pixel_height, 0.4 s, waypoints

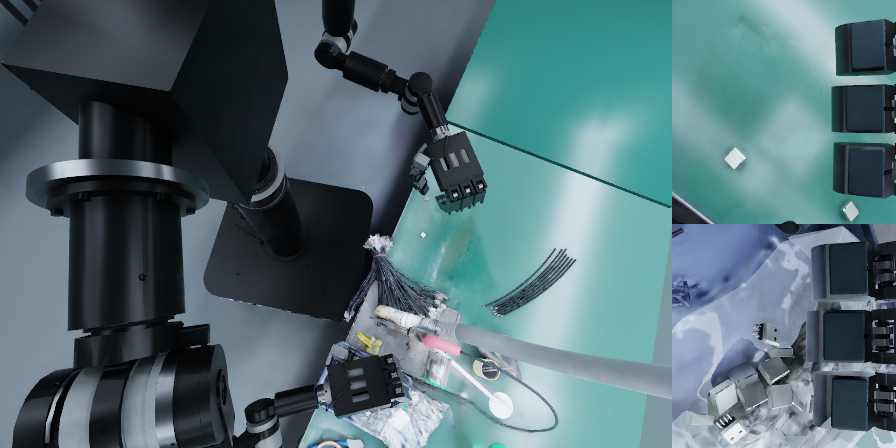R 100 896 -103, 13 96 -23, -89 22 41, 16, tips -109 -72 125, -92 -90 122, -68 -108 122, -46 -127 115. L 275 816 358, 2 99 12, 83 5 -55, 31, tips -112 68 129, -100 102 127, -78 123 128, -54 140 120. Base. Camera 920, 0 95 32, 100 0 0

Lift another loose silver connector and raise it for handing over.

R374372021499500500499t500500500i501501500m501501500r501501500 L433196103499500500499t500501500i500500500m500499500r500500500 B500500500
